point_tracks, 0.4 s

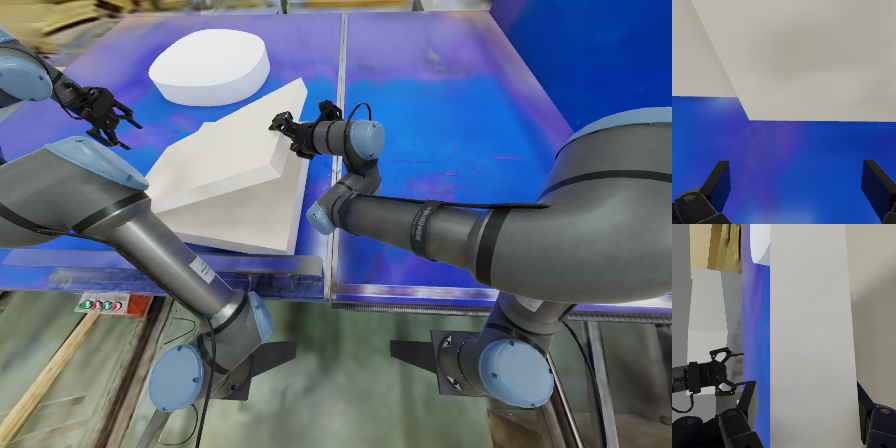R -164 -254 617, -77 -26 58, 41 48 77, 62. L -718 -305 759, 21 35 92, -15 93 -32, 87. Camera 749, -3 -47 -88
0: (308.4, 138.1, 0.548)
1: (270.4, 124.8, 0.585)
2: (287.9, 147.6, 0.649)
10: (93.5, 110.8, 0.649)
11: (128.5, 151.2, 0.742)
12: (142.1, 127.0, 0.776)

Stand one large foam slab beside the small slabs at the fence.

0: (289.7, 123.3, 0.494)
1: (263.2, 112.1, 0.558)
2: (273.0, 124.1, 0.586)
10: (93.5, 110.8, 0.649)
11: (128.4, 151.2, 0.742)
12: (142.2, 127.0, 0.776)
